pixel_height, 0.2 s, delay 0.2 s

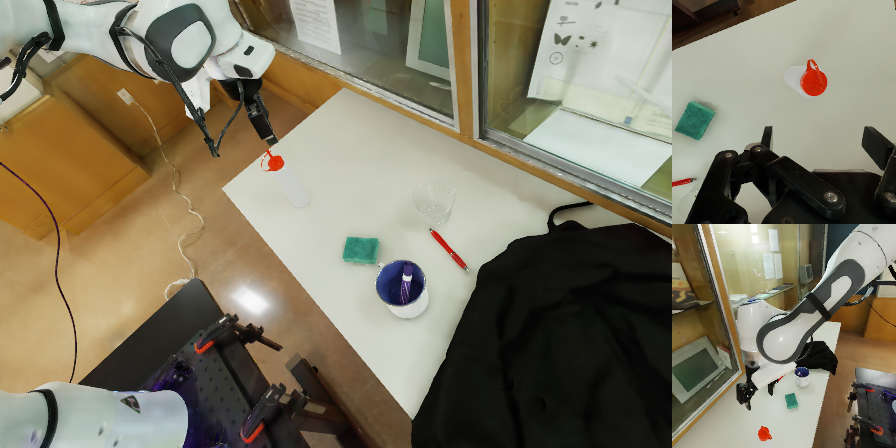R -307 426 597, -11 99 10, -29 -13 95, 88. Camera 703, -27 78 56, 94 33 0

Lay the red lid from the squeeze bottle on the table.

R263139244489503489500
